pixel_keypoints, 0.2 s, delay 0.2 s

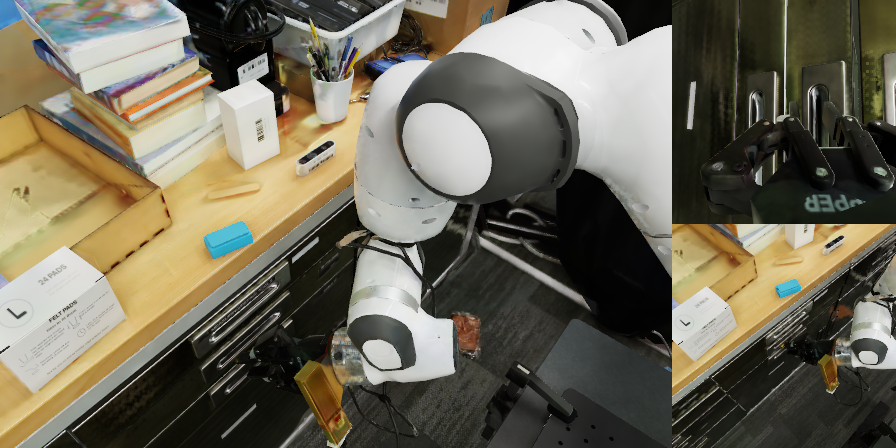R -142 235 873, -90 19 39, -36 -83 -42, 27. Camera 935, 0 -69 -73

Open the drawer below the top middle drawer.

R479705508423728508411701512
